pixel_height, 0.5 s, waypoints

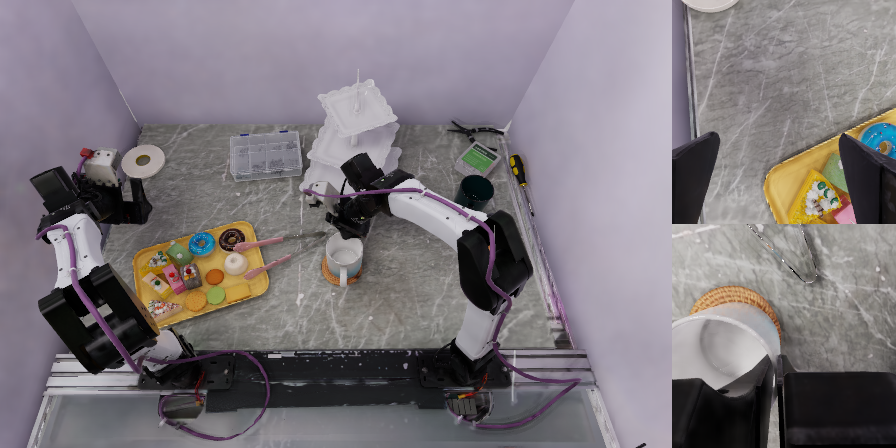R 40 854 486, -52 85 9, 17 0 99, 6. L -457 784 519, 8 59 81, 100 -1 -10, 90. Camera 944, 2 86 52, 100 -2 0

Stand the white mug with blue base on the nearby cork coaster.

R342237084499496505494 L129204160500500500500
